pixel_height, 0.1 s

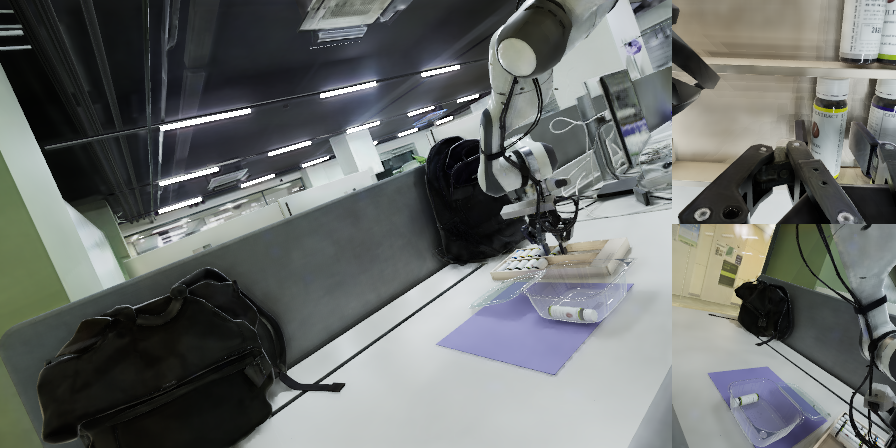R 533 356 942, 0 100 0, -59 0 81, 34. Camera 377, -2 5 100, 93 38 0

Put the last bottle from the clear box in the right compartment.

R554248031500500500499
